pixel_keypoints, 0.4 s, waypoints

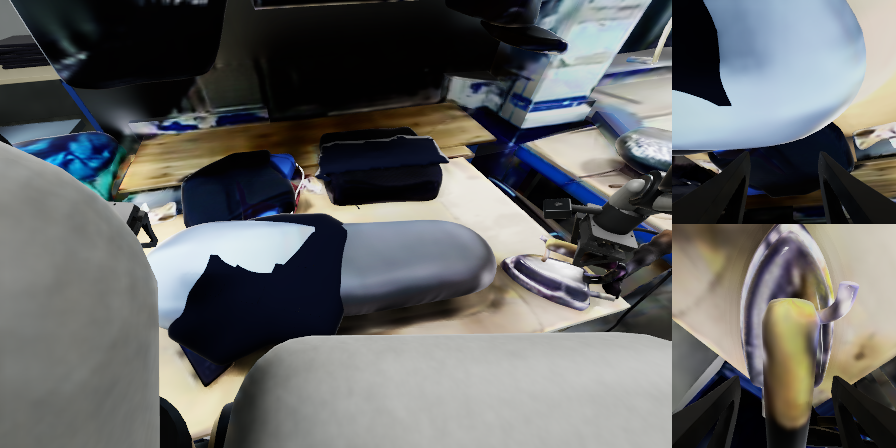R 522 61 549, 1 69 73, 48 -64 60, 59. L -356 31 462, 4 40 92, -100 -5 7, 45. Base. Camera 571, -1 -68 -73

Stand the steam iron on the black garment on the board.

R780489517738555539737538492 L240483500289524499321527501 B500500500
